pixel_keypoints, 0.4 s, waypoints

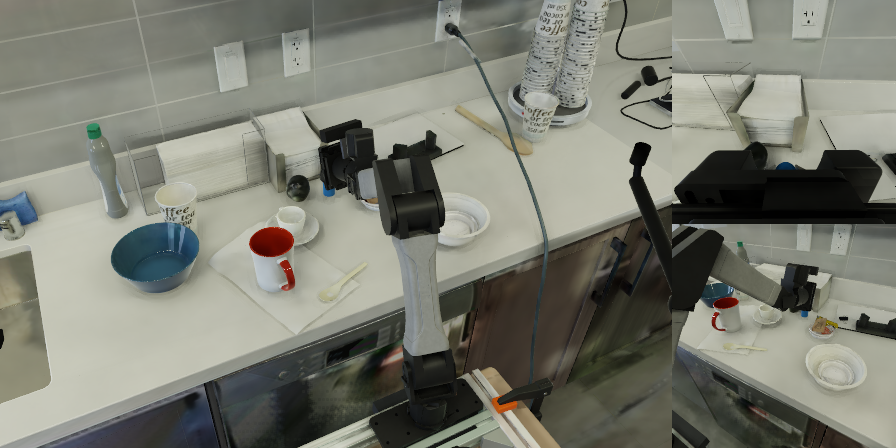R -19 -111 1450, -48 -28 83, 86 -33 39, 26. Camera 921, -1 -76 -65

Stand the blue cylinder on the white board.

R528410500505387506518383499
